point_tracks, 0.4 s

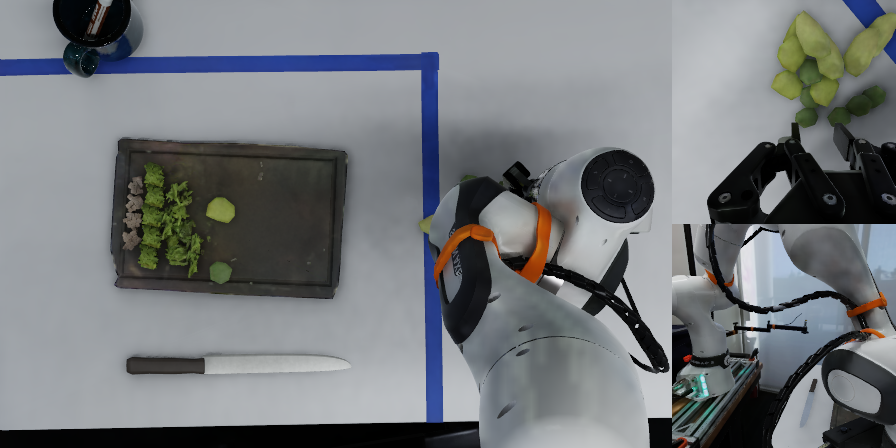R 263 -14 1059, 2 6 100, -68 -73 5, 41. Camera 1117, 0 -7 -100
0: (555.9, 206.4, 0.939)
1: (548.3, 230.5, 1.057)
2: (516.6, 196.8, 1.060)

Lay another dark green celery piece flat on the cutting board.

0: (561.7, 202.6, 0.941)
1: (551.1, 229.2, 1.059)
2: (521.6, 193.6, 1.063)
